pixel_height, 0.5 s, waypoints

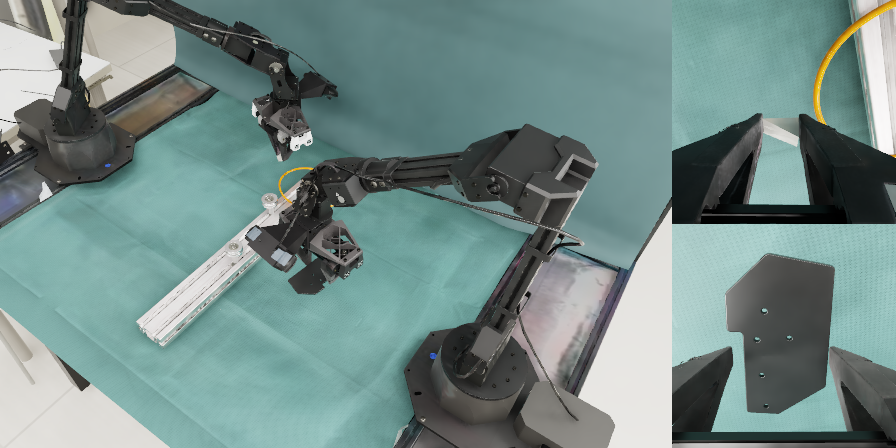R -18 734 590, -1 100 1, -71 -1 70, 53. L -105 744 911, -3 100 -3, 61 0 -79, 18. Camera 815, 1 73 69, 100 -1 0

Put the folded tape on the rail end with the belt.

R277283082501498501496 L292154079501490496496
